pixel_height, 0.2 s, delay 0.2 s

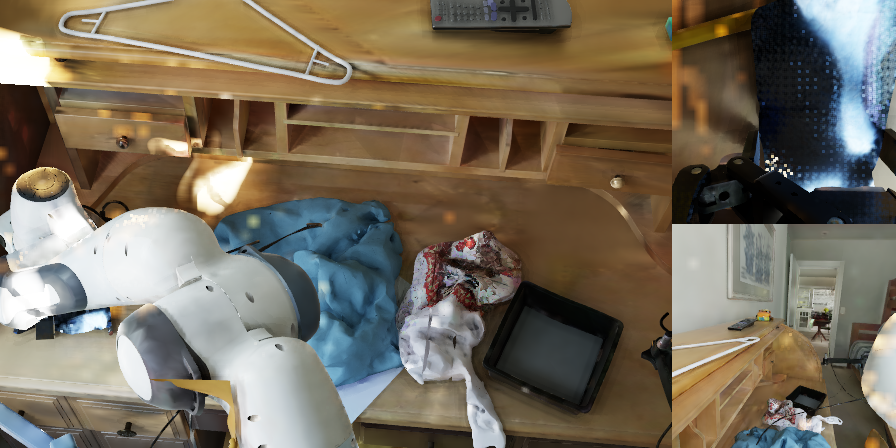R -466 1350 728, -21 98 -3, 13 0 -99, 83. Camera 1352, 0 83 56, 100 0 0

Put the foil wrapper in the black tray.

R048313007
